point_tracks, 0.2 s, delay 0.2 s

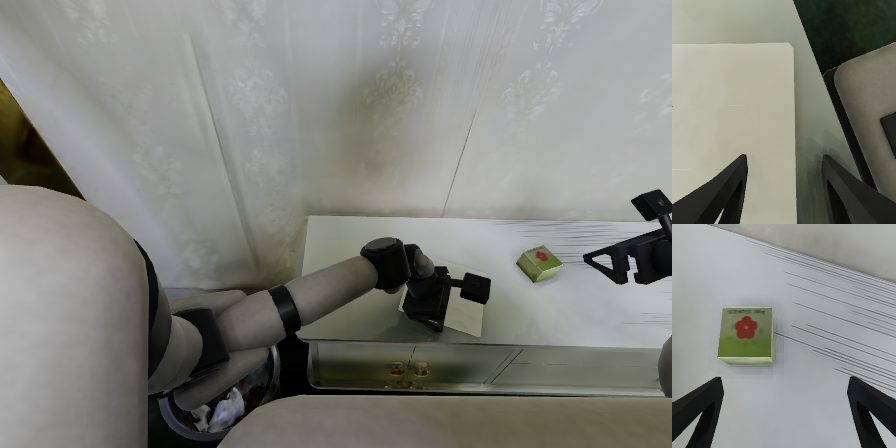R 509 55 624, -24 1 97, 94 -25 23, 79. L 202 182 649, 44 74 50, -38 66 -64, 47. Base. Camera 1044, 0 -70 -72
0: (687.2, 259.2, 0.508)
1: (586.4, 260.3, 0.613)
2: (626.0, 246.3, 0.636)
10: (419.8, 276.3, 0.588)
11: (436.0, 332.0, 0.627)
12: (442.2, 303.2, 0.670)
base: (0.000, 0.000, 0.000)

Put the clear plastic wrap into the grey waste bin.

0: (687.4, 259.2, 0.508)
1: (586.2, 260.4, 0.612)
2: (626.3, 246.1, 0.636)
10: (419.7, 276.0, 0.589)
11: (438.3, 321.0, 0.643)
12: (440.2, 312.1, 0.656)
